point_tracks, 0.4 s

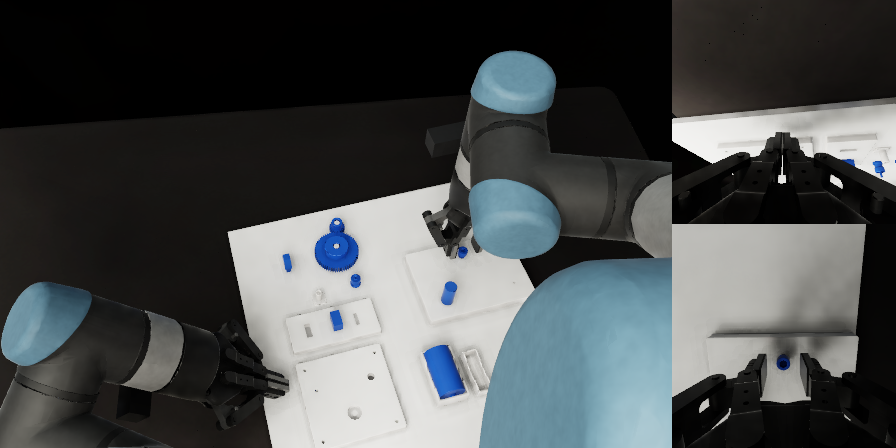R 174 26 835, 1 56 83, 96 -22 14, 30. L -76 193 744, 67 37 64, -9 -82 56, 1. Camera 755, 0 -57 -82
0: (482.2, 188.7, 0.736)
1: (447.7, 247.5, 0.832)
2: (482.7, 239.0, 0.839)
10: (190.2, 362.8, 0.666)
11: (272.5, 376.6, 0.750)
12: (273.1, 393.9, 0.738)

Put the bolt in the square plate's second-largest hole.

0: (480.8, 193.0, 0.743)
1: (446.8, 251.2, 0.838)
2: (481.5, 242.9, 0.846)
10: (190.2, 362.9, 0.666)
11: (272.5, 377.0, 0.749)
12: (273.1, 393.5, 0.738)
